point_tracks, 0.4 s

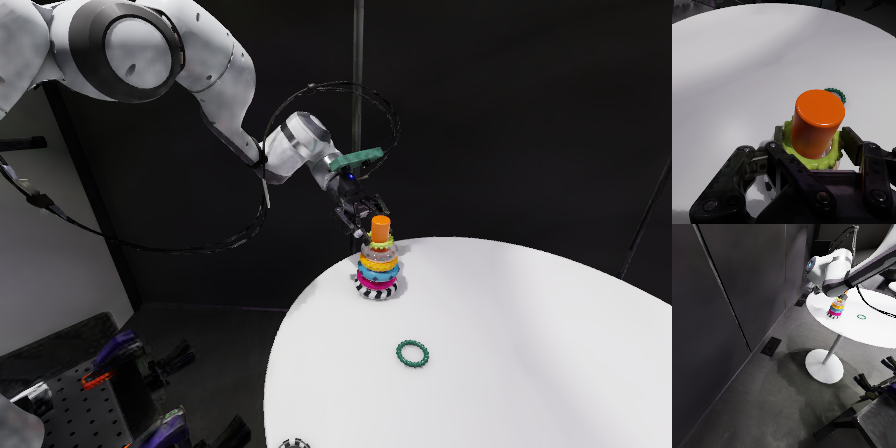R 96 28 742, 54 79 -29, -76 30 -58, 63. Camera 528, -1 -88 -48
0: (349.1, 195.8, 0.778)
1: (390.7, 230.7, 0.766)
2: (365.3, 242.7, 0.718)

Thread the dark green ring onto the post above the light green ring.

0: (348.7, 196.6, 0.781)
1: (394.0, 228.8, 0.779)
2: (362.0, 245.3, 0.717)
